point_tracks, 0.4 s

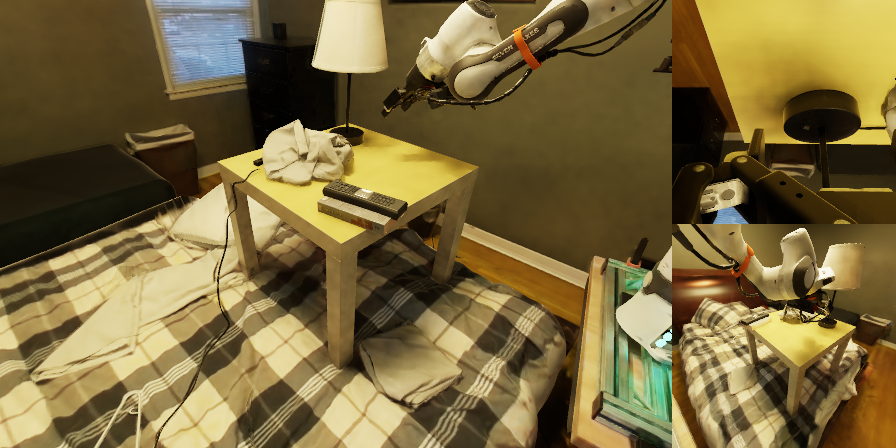R 171 -332 1006, -42 39 82, -74 38 -55, 88. Camera 413, 0 -83 -56
0: (418.1, 83.2, 0.908)
1: (404.7, 109.1, 1.036)
2: (381.3, 116.4, 0.976)

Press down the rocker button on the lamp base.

0: (417.4, 83.0, 0.908)
1: (403.9, 108.7, 1.037)
2: (380.6, 116.1, 0.976)
